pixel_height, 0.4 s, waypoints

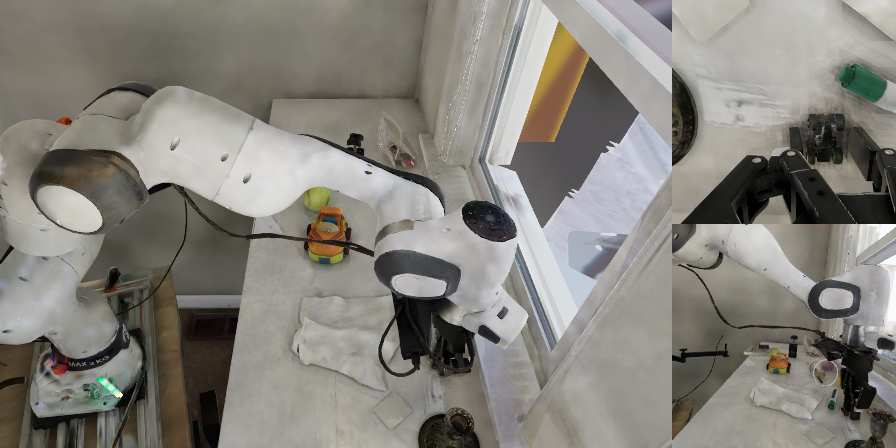R 186 731 395, 0 100 0, -6 0 100, 41. Camera 742, 0 71 70, 100 0 0

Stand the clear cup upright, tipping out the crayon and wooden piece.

R445343052502492500540
